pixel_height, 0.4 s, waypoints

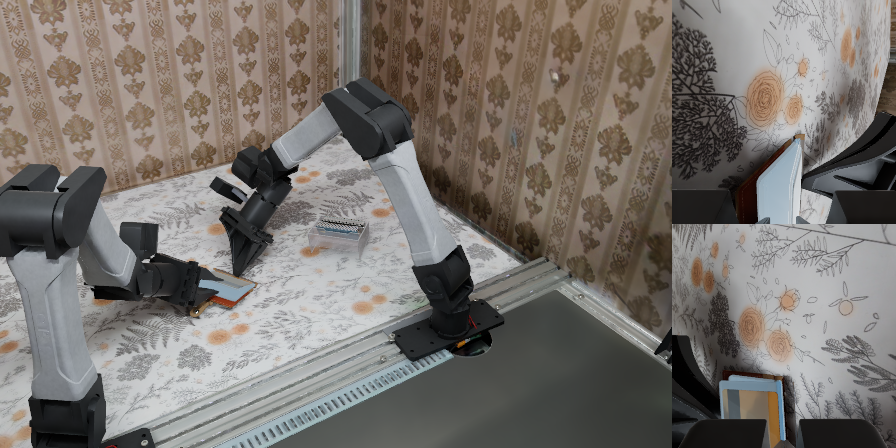R -186 746 970, -59 70 -41, 38 68 62, 0. L -220 736 913, 37 57 74, 25 -82 51, 20. Camera 762, 0 55 84, 100 0 0

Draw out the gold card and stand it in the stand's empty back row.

R235264034497498507500 L212289025501502500504
